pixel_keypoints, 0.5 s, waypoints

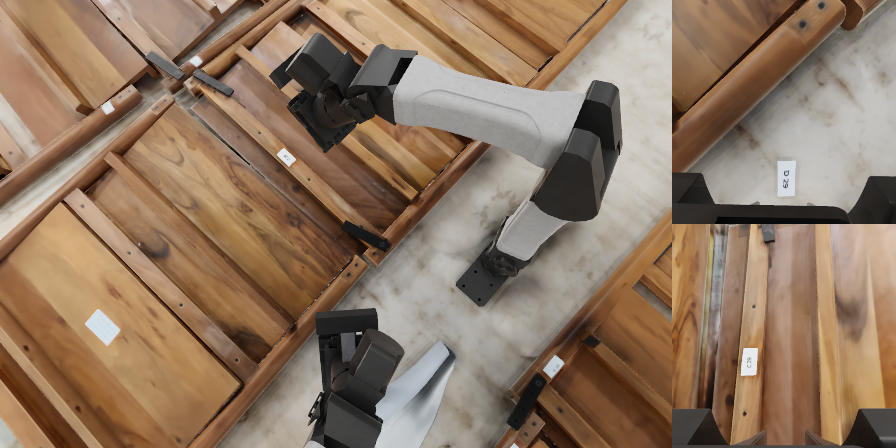R -18 -162 685, -38 -11 92, 68 -70 20, 33. L 22 257 662, -2 -13 99, 100 -7 1, 41. Camera 753, -1 -28 -96

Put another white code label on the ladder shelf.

R518360500480387499501357501 L517760521528699517498703517
